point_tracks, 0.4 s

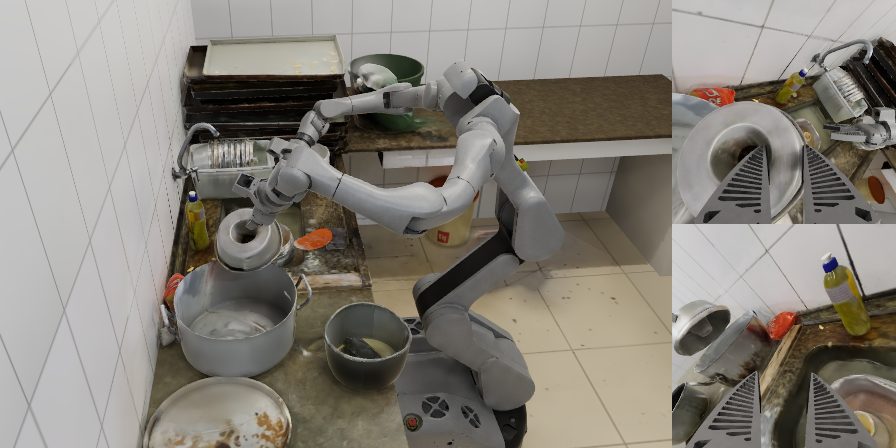R -218 -71 2038, -43 81 -40, -50 16 85, 65. L -221 -18 1702, -35 23 91, 39 -84 37, 45. Camera 1254, 0 -83 -56
0: (285.2, 172.8, 2.086)
1: (273.5, 199.3, 2.002)
2: (262.8, 204.3, 2.074)
10: (264.6, 205.6, 1.593)
11: (258.9, 207.1, 1.714)
12: (248.1, 227.5, 1.690)

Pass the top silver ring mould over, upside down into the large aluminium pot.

0: (283.8, 177.1, 2.103)
1: (275.0, 210.4, 2.047)
2: (261.9, 208.2, 2.114)
10: (260.8, 209.9, 1.574)
11: (251.5, 226.7, 1.682)
12: (243.4, 236.9, 1.658)
